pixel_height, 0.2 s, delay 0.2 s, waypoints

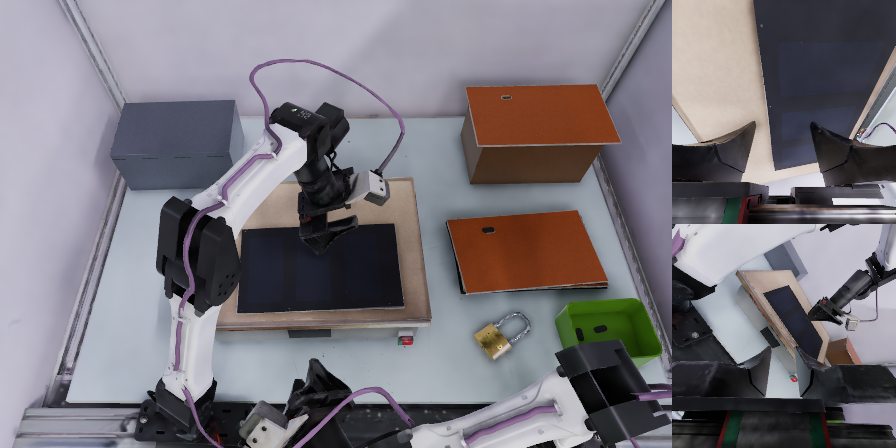R -57 732 205, -51 18 84, 55 -68 48, 37. L -38 791 491, 32 94 -15, 2 -17 -99, 85. Camera 937, -1 84 54, 100 2 0

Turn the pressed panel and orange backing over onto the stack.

R309373209503504498501 L323232142499500500501
